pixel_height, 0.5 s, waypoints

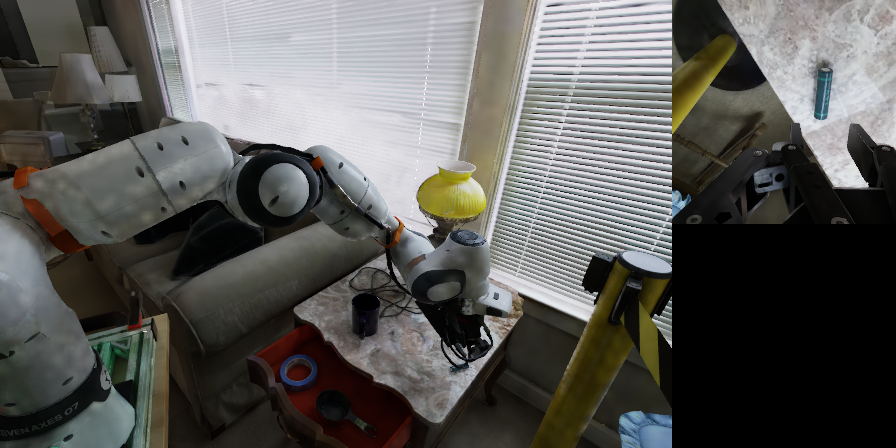R 332 656 592, 19 98 4, -25 1 97, 40. Camera 728, 0 45 89, 100 0 0

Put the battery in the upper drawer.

R462364014500497500499
